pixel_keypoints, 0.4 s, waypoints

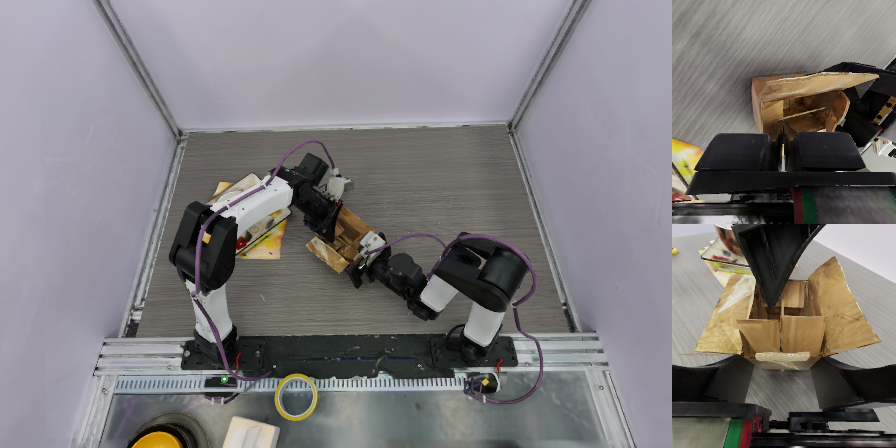R 52 85 990, -69 -46 55, 67 -70 26, 81. L -12 33 979, 55 42 72, 65 32 -69, 0. Camera 944, -3 -50 -86

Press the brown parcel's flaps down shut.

R553583500512559505526534494 L468480451498514459492510459
